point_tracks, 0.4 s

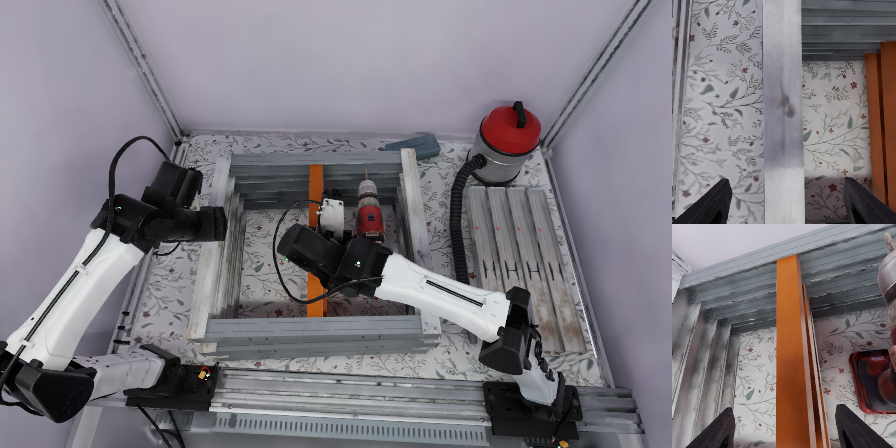R -38 19 809, -20 -34 92, 96 12 25, 72. L -272 3 816, 7 3 100, 100 -5 -7, 76. Camera 955, -1 -49 -87
0: (328.4, 257.3, 0.699)
1: (296.0, 230.6, 0.798)
2: (339.1, 235.6, 0.821)
10: (178.9, 224.0, 0.696)
11: (228.4, 224.6, 0.813)
12: (183.9, 226.7, 0.819)

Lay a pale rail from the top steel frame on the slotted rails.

0: (329.2, 258.1, 0.702)
1: (297.1, 232.5, 0.802)
2: (339.7, 236.9, 0.824)
10: (178.7, 224.0, 0.696)
11: (227.8, 224.6, 0.813)
12: (184.2, 226.7, 0.819)
